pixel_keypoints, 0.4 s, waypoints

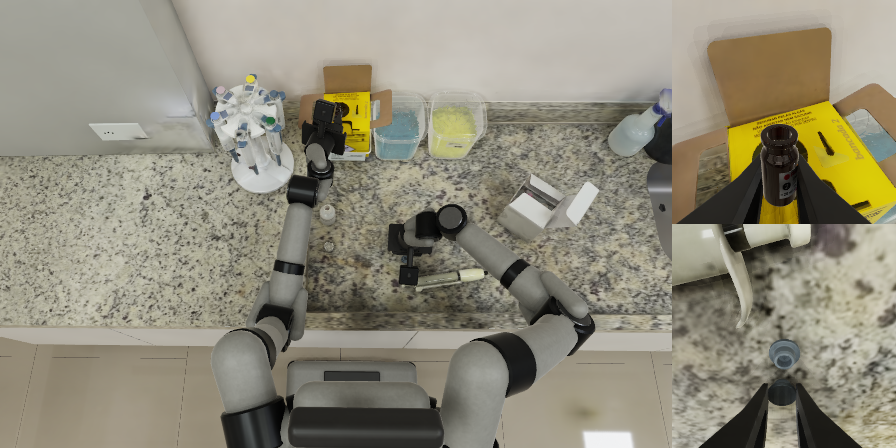R 175 60 1277, 3 30 95, -100 -8 6, 17. L -1 -258 1216, 32 -76 56, 95 30 -13, 20. Camera 1242, -1 -35 -94

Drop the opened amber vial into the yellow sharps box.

R575515502580536501560534502 L486375514508327513497321512
